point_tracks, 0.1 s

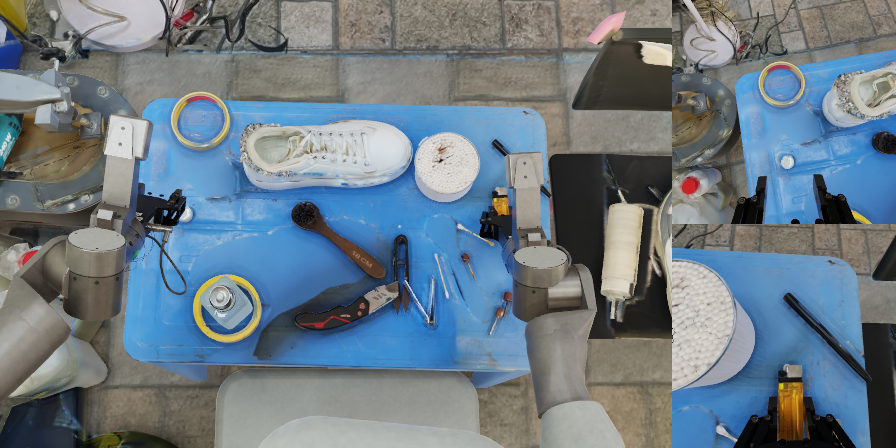R 257 -17 1309, -2 -36 93, 100 -3 1, 23. L -239 -40 1137, 10 -35 93, 98 17 -4, 44. Camera 1281, 0 -24 -97
0: (519.0, 242.8, 1.197)
1: (488.3, 213.3, 1.309)
2: (516.0, 212.6, 1.309)
10: (128.4, 226.4, 1.025)
11: (181.1, 198.5, 1.136)
12: (134.9, 190.5, 1.138)

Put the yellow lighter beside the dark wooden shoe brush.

0: (520.3, 241.8, 1.188)
1: (496.7, 212.1, 1.299)
2: (509.7, 211.8, 1.300)
10: (128.6, 226.5, 1.026)
11: (181.5, 198.7, 1.136)
12: (134.8, 190.5, 1.139)
